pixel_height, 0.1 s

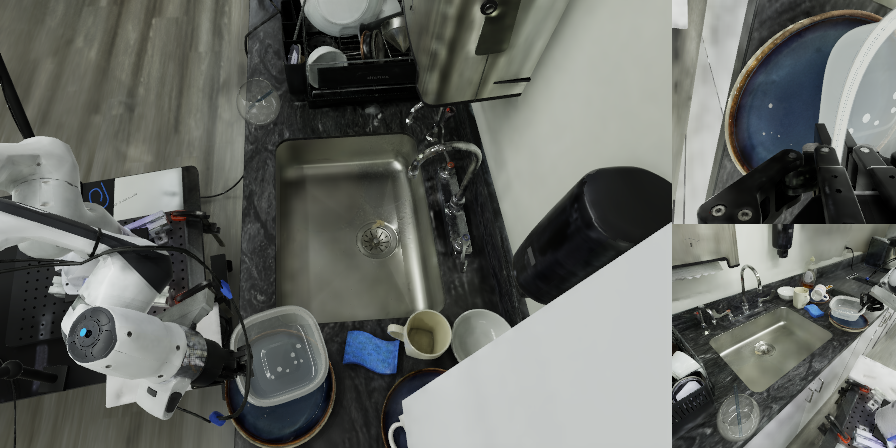R -182 853 116, 38 93 -1, 87 -35 35, 9. Camera 974, -1 89 45, 100 1 0

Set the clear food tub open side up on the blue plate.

R241391103506507495491
